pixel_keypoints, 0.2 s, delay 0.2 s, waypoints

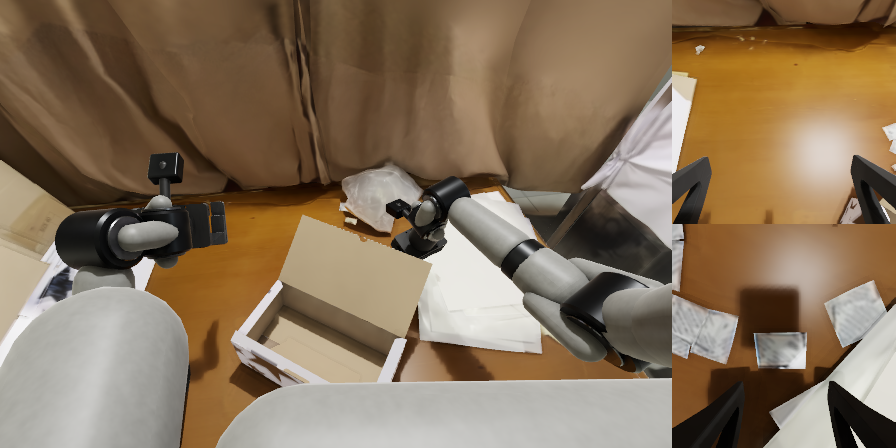R 171 80 785, -13 52 84, 86 -36 36, 52. L -247 -1 580, -7 -7 100, 99 -9 6, 90. Base. Camera 667, -1 -70 -72

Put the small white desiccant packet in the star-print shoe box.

R585514517558560515578544512 L328508499391496498328504501 B500500500
